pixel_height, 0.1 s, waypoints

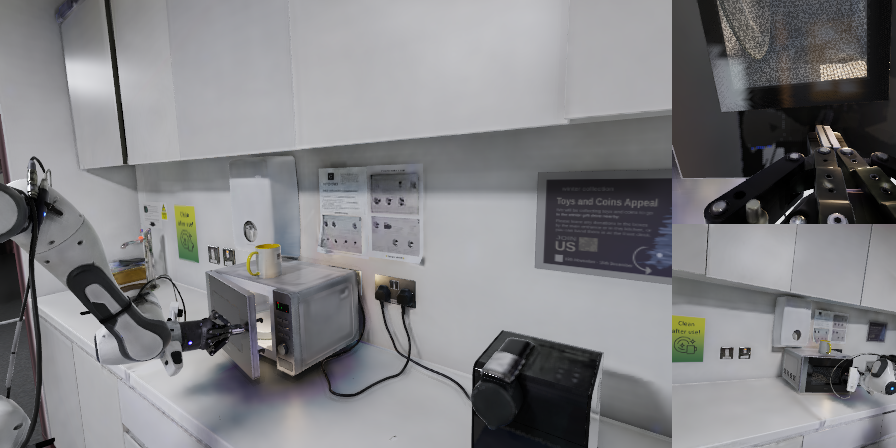R -285 428 1026, 79 16 60, 19 -98 0, 0. Camera 580, 0 14 99, 100 4 0

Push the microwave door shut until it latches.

R264325146491500494501
